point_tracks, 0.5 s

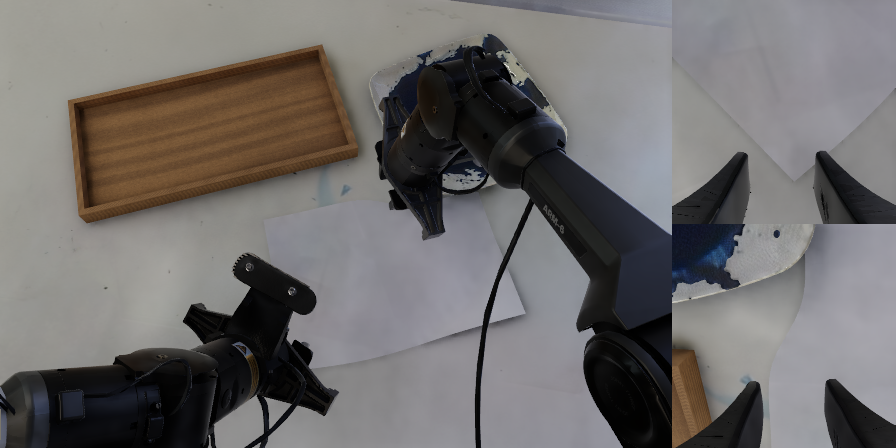R 72 -44 641, -15 28 95, 27 93 -23, 33. L -56 128 566, 24 5 97, 85 48 -23, 34. Camera 644, 0 -40 -92
0: (426.4, 146.4, 0.527)
1: (388.9, 168.3, 0.647)
2: (401.7, 207.8, 0.634)
10: (237.8, 366.2, 0.450)
11: (305.3, 356.1, 0.560)
12: (263.8, 329.5, 0.572)

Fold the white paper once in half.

0: (407.1, 148.0, 0.541)
1: (374.8, 173.6, 0.660)
2: (385.7, 211.9, 0.645)
10: (252.6, 376.9, 0.450)
11: (315.2, 363.8, 0.562)
12: (274.6, 337.1, 0.573)
